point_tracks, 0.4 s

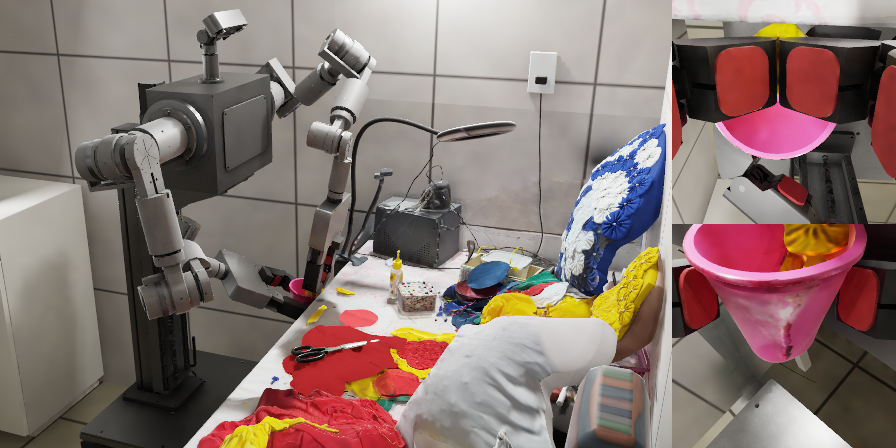R -88 219 2150, 72 32 61, 39 54 -74, 56. L -59 190 2123, -19 89 42, -36 34 -87, 1. Camera 890, 0 -94 -34
0: (272.9, 289.3, 2.077)
1: (300.6, 292.5, 2.179)
2: (310.2, 308.9, 2.122)
10: (322.9, 254.5, 2.072)
11: (313.7, 293.0, 2.113)
12: (316.6, 289.9, 2.132)

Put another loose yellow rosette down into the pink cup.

0: (272.9, 289.3, 2.077)
1: (301.2, 293.7, 2.175)
2: (309.5, 307.7, 2.126)
10: (323.0, 256.4, 2.074)
11: (313.9, 294.8, 2.116)
12: (316.6, 291.8, 2.133)
